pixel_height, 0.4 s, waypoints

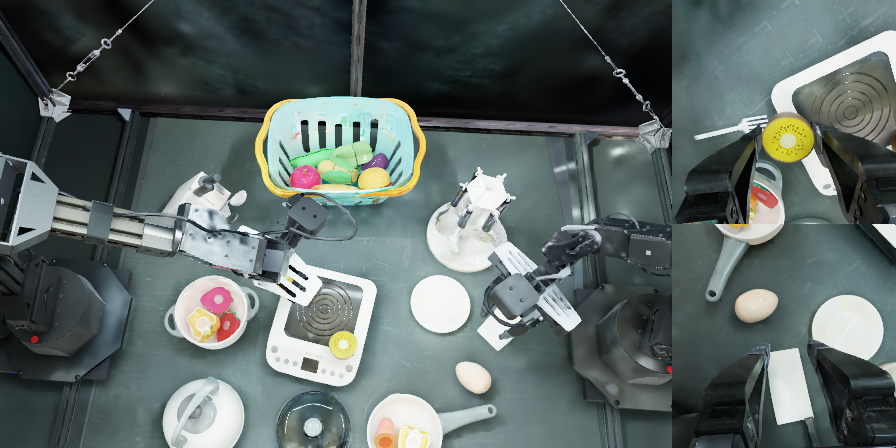R 248 925 251, -46 83 -32, -58 -1 81, 32. L -79 943 334, 14 96 23, 80 2 -60, 45. Camera 1020, 0 91 41, 100 0 0

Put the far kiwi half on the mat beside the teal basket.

R424337105498526475529 L286237076510455493487
